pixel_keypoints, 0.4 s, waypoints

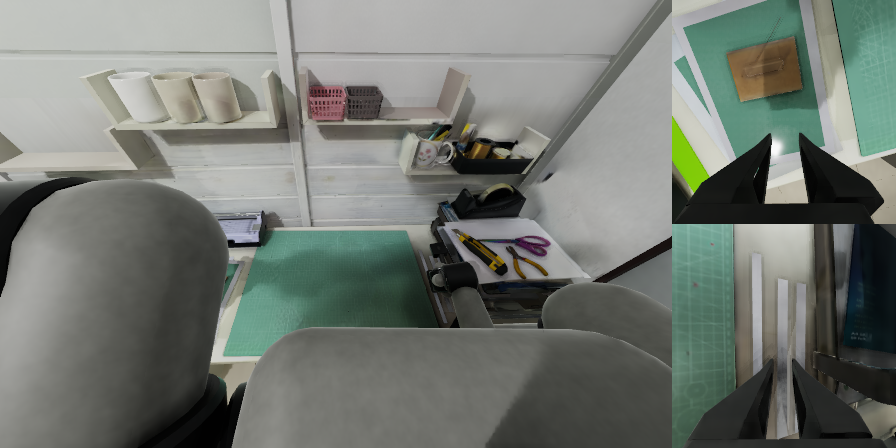R 348 185 695, 27 27 92, 95 -21 -21, 22. L -419 227 583, 6 50 86, 96 21 -19, 34. Base. Camera 646, 1 -70 -72

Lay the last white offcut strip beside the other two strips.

R608564435586570451607565450 L315608499359626499342616501
